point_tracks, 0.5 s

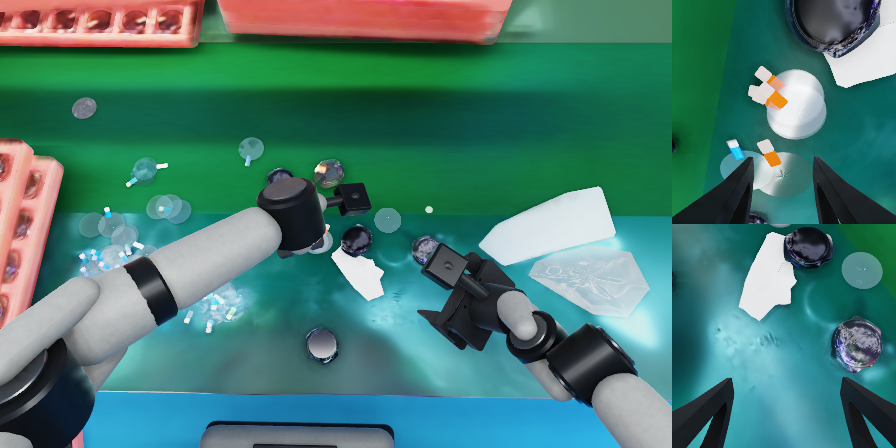R 143 98 726, -50 -5 86, 53 -80 27, 67. L -59 19 792, 1 32 95, 29 91 -31, 37. Camera 794, -2 -32 -95
0: (504.3, 309.7, 0.622)
1: (422.4, 319.9, 0.714)
2: (452.0, 267.9, 0.737)
10: (290.0, 208.9, 0.678)
11: (302.6, 253.1, 0.783)
12: (292.8, 219.5, 0.800)

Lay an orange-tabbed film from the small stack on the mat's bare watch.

0: (504.1, 309.7, 0.622)
1: (422.0, 320.3, 0.714)
2: (452.2, 267.5, 0.737)
10: (236.4, 207.4, 0.679)
11: (250.0, 251.6, 0.783)
12: (253.4, 219.6, 0.801)
